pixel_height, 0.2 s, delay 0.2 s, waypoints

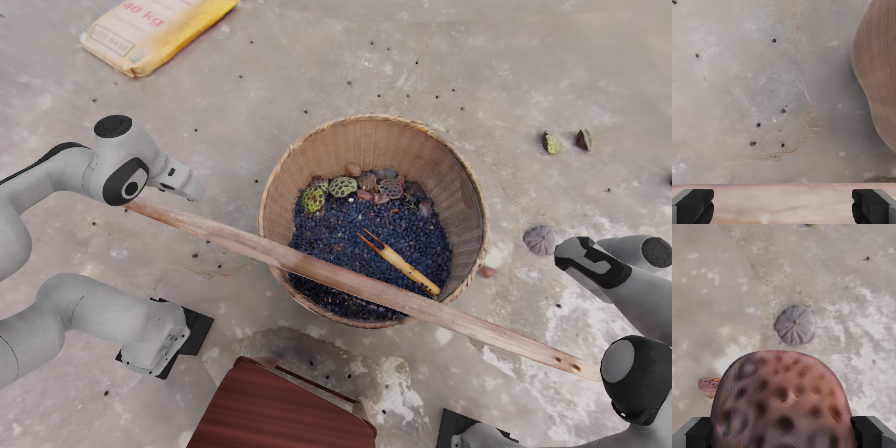R 758 947 308, 17 95 27, 97 -11 -20, 68. L -440 796 443, -1 100 2, 94 1 -34, 78. Camera 1310, 0 92 40, 100 0 0

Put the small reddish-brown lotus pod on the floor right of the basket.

R574263310500497501496
